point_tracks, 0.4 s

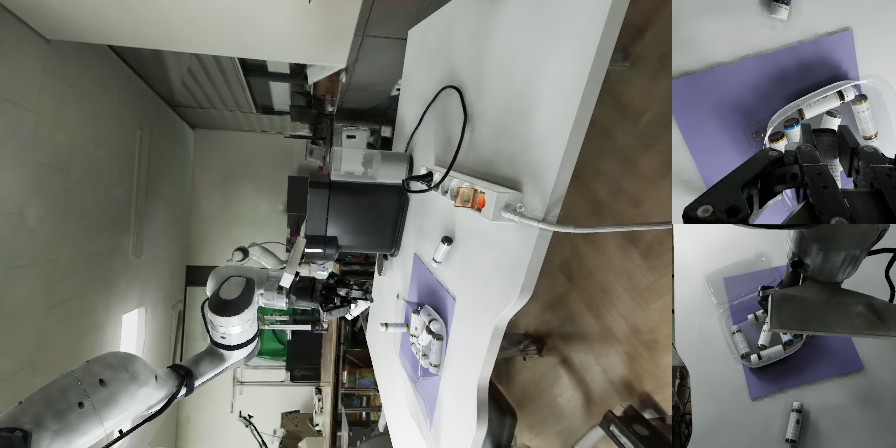R 62 168 742, 99 10 -4, -9 53 -85, 23. Camera 308, -99 -5 -10
0: (310.8, 292.4, 0.747)
1: (363.5, 291.6, 0.760)
2: (363.2, 305.3, 0.724)

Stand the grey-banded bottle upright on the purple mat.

0: (337.4, 250.0, 0.789)
1: (375.4, 271.2, 0.833)
2: (374.7, 277.4, 0.818)
